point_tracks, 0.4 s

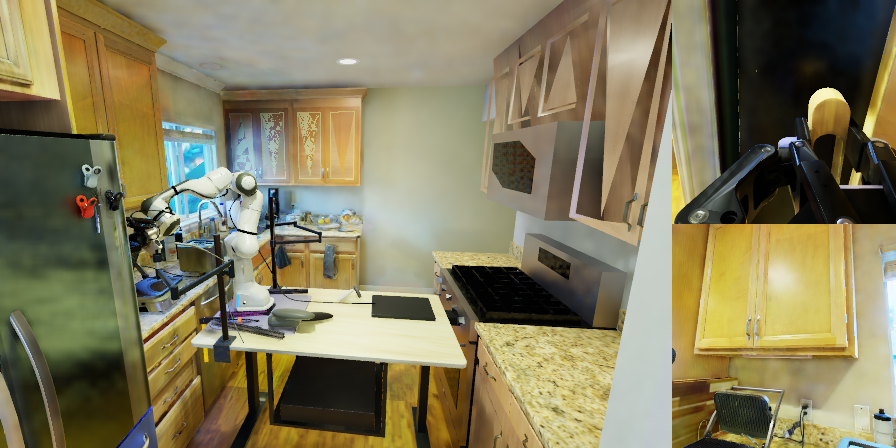R -877 115 1234, -13 29 -95, -99 -7 11, 25. Camera 772, 0 -98 -20
0: (133.1, 242.9, 1.348)
1: (115.6, 254.0, 1.232)
2: (105.1, 253.1, 1.237)

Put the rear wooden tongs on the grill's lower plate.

0: (137.4, 239.7, 1.370)
1: (118.0, 250.1, 1.255)
2: (113.3, 249.7, 1.257)
